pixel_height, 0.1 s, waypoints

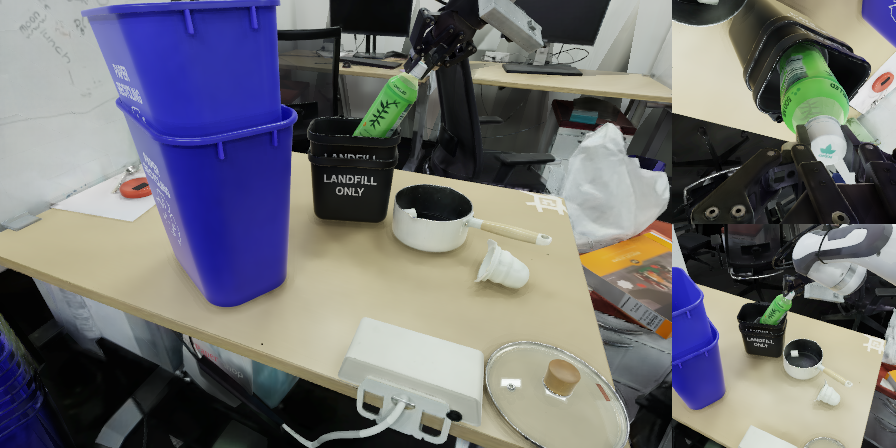R 150 122 730, -53 79 32, -83 -40 -39, 30. Camera 458, 1 54 84, 100 -2 0

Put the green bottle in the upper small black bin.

R411071331500500500470
